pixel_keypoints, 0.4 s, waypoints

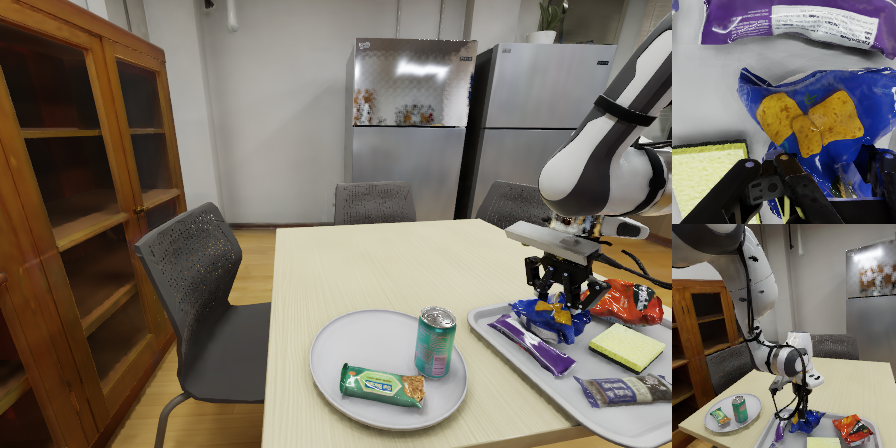R 430 172 573, -2 96 29, -38 -27 88, 43. Camera 394, 0 -95 -32

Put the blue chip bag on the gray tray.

R732545498731640508702616499
